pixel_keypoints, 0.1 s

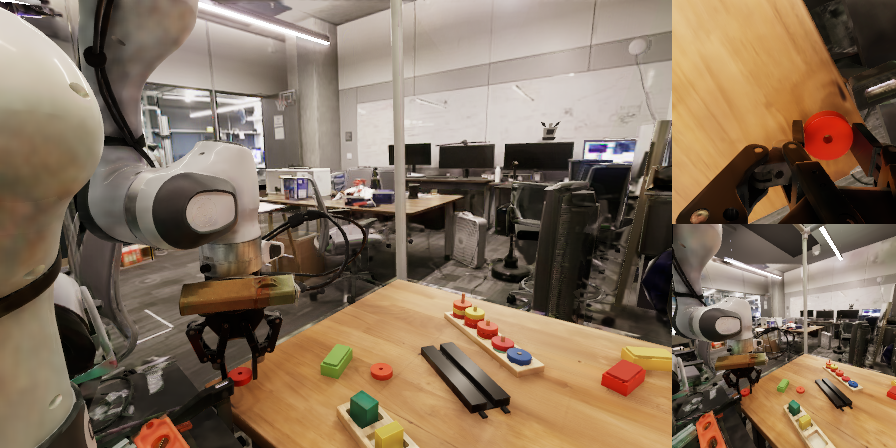R -148 230 535, 2 98 18, -96 7 -26, 36. Camera 365, -3 -98 -21

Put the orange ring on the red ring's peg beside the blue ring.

R427555488439664485426668502
